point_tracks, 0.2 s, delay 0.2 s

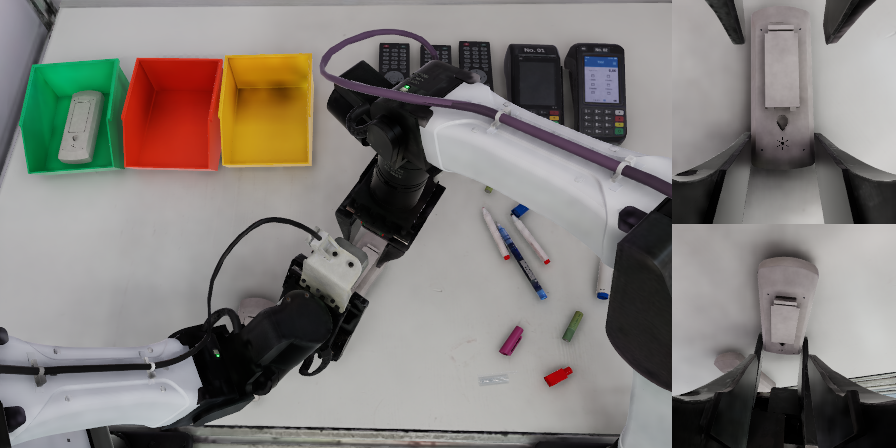R 41 27 673, -8 43 90, 85 51 -17, 42. L 0 103 706, 51 -37 78, 80 53 -27, 49. Camera 703, -4 -42 -91
0: (383.8, 200.0, 0.565)
1: (348.0, 232.7, 0.678)
2: (389.9, 257.8, 0.667)
10: (282.8, 353.2, 0.613)
11: (356.9, 317.1, 0.697)
12: (315.1, 287.5, 0.716)

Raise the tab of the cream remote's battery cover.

0: (374.0, 209.0, 0.581)
1: (348.0, 234.0, 0.698)
2: (388.4, 259.5, 0.685)
10: (282.8, 353.1, 0.613)
11: (351.2, 313.0, 0.700)
12: (320.6, 291.4, 0.713)
